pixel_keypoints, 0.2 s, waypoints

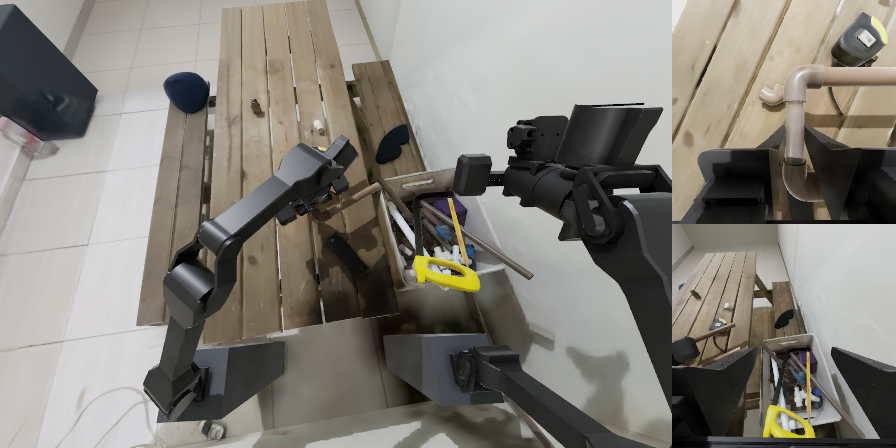R 280 -109 458, -2 -45 89, 100 -3 0, 86. L -72 -57 665, -19 11 98, 84 -50 22, 17. Camera 935, -1 -40 -92

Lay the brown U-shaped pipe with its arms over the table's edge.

R703441500 L485443514488455510480457519
